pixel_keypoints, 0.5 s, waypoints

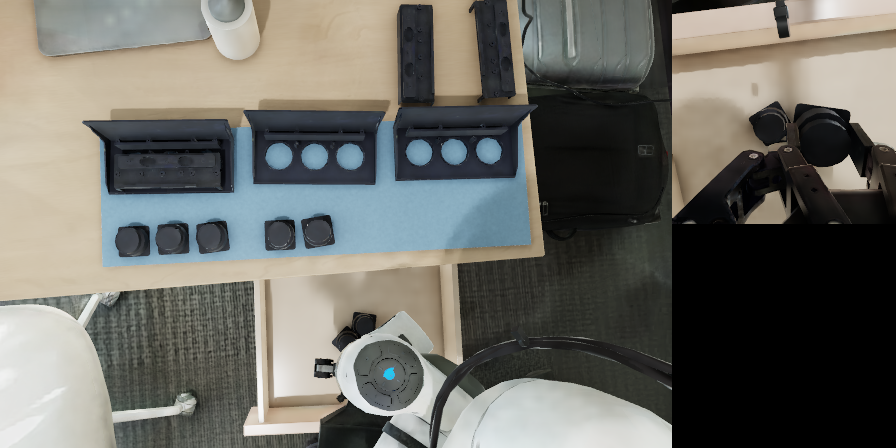R 32 234 888, -6 24 97, -100 -8 -4, 40. Camera 793, 4 -7 -100

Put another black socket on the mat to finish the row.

R542626305534643331523629336
